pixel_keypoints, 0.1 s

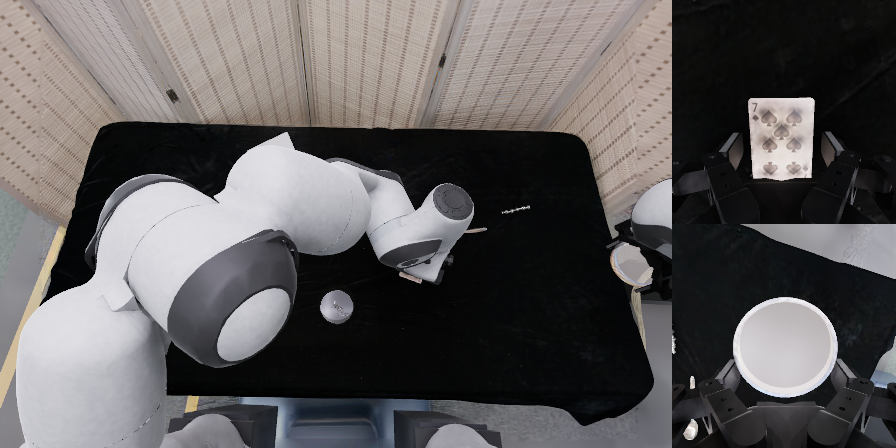R 547 80 677, 1 41 91, 28 87 -40, 81. L 195 97 886, 1 41 91, -93 -33 16, 70. Camera 861, -1 -41 -91

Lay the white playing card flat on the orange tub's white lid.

R843529500780541489800587512 L589533498562550498595567499
